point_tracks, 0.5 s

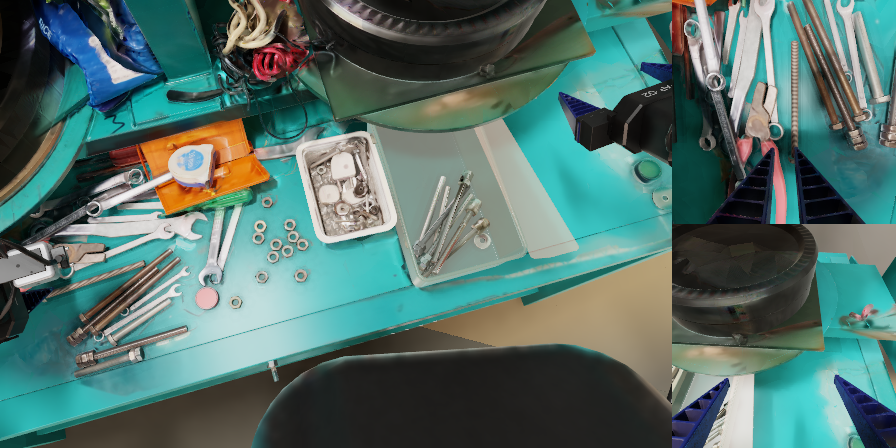R 306 -160 591, -28 -57 77, 93 -35 9, 103. L -389 77 699, 20 -2 98, 34 94 -5, 21. Camera 752, 0 -28 -96
0: (692.4, 127.9, 0.499)
1: (557.6, 99.9, 0.586)
2: (654.9, 64.6, 0.596)
10: (-35.6, 296.0, 0.581)
11: (49.6, 296.4, 0.698)
12: (39.8, 267.2, 0.700)

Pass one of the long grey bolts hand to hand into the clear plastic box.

10: (-27.4, 305.2, 0.582)
11: (54.5, 298.3, 0.701)
12: (44.1, 269.2, 0.700)
